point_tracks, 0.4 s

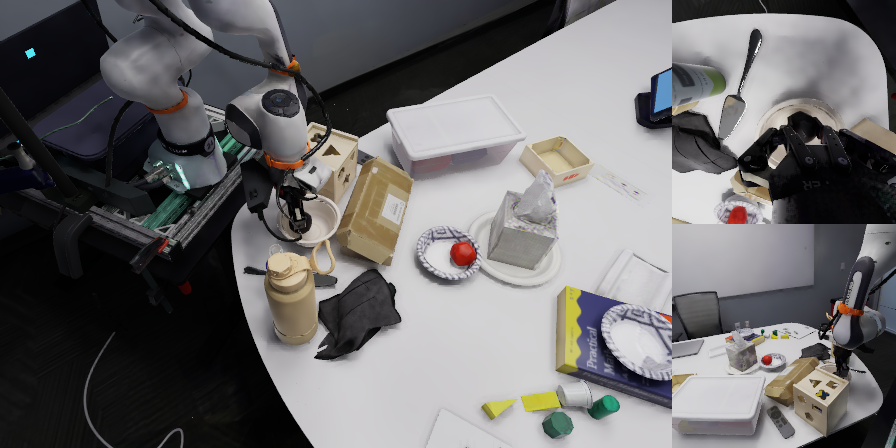R -97 -6 1003, 0 62 79, -26 -76 60, 41. Camera 834, 0 -62 -79
0: (292.1, 187.7, 0.908)
1: (298.8, 231.1, 0.985)
2: (293.8, 212.4, 1.021)

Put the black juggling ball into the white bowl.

0: (295.9, 192.4, 0.916)
1: (303.3, 238.8, 0.986)
2: (295.8, 212.8, 1.036)
